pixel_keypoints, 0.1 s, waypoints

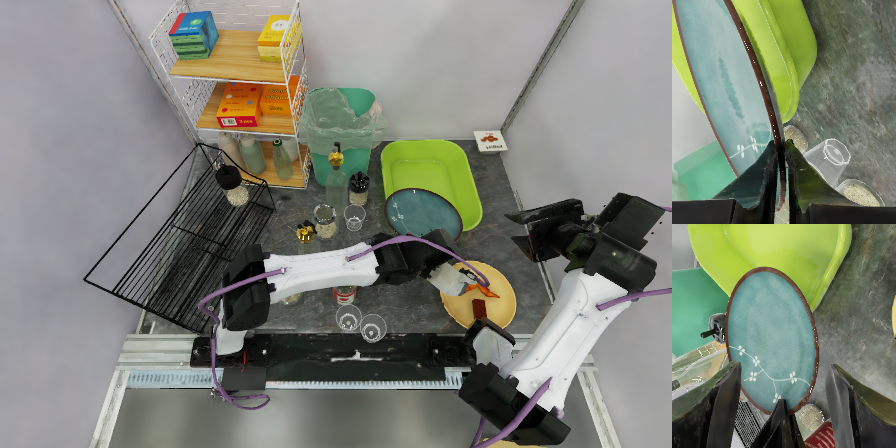R 384 4 654, 7 -31 95, 35 90 27, 50. L 196 48 755, 51 -9 85, -37 88 31, 4. Camera 859, -2 -50 -86

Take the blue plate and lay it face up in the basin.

R716525518673466502679511517 L567515479588502468591494468
